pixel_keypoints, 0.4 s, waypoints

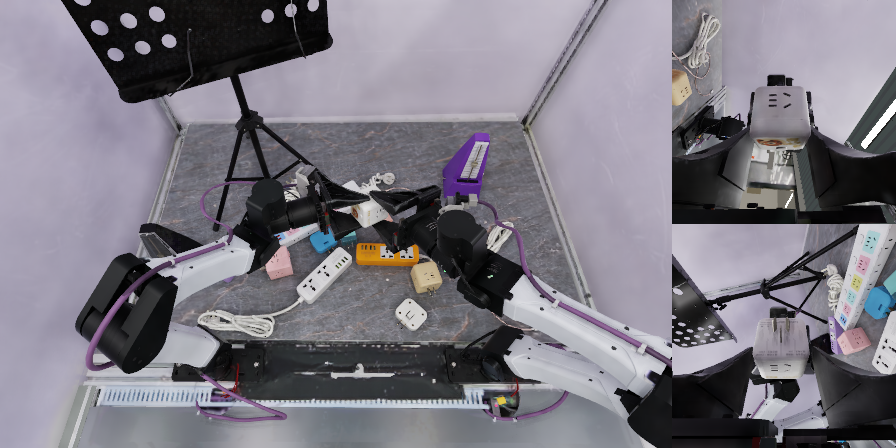R 85 -32 693, -50 -60 62, 7 69 72, 72. L 51 -31 696, 95 -27 17, -7 -70 -71, 57. Camera 850, -3 -49 -87

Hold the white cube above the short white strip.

R594562476553479497556533493 L449501501506459506508494493
